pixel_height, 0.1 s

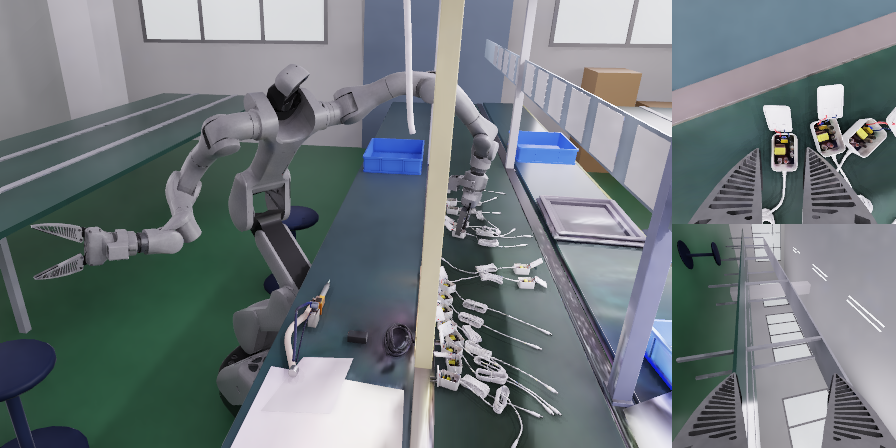R -754 556 1137, -78 -18 -60, 6 -98 21, 119. L 494 787 1819, -13 99 8, 51 0 86, 57. Base. Head 32 44. Camera 822, 0 39 92, 100 0 0

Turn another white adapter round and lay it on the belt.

R037252266 L461229033500500500501 B500500500 E500499
